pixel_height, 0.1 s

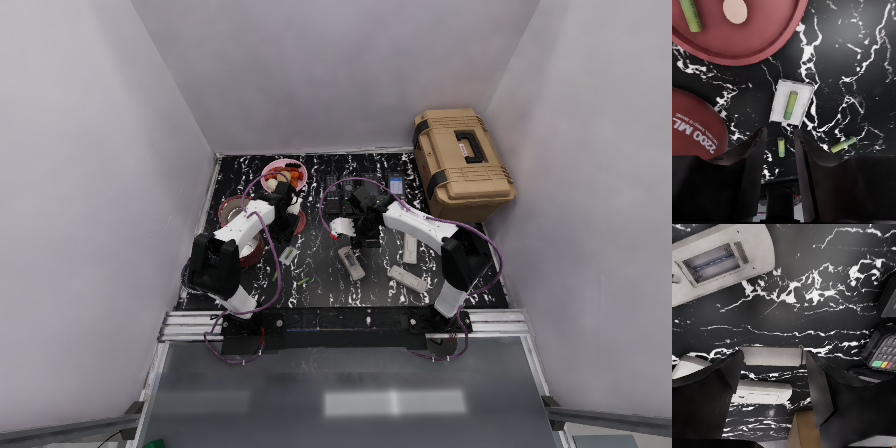R 105 867 452, -23 97 10, -17 -14 98, 61. L -185 876 443, 5 98 17, 95 1 -31, 28. Camera 952, 0 86 50, 100 0 0

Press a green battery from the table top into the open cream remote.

R376231088495514501494 L279254071486498504501
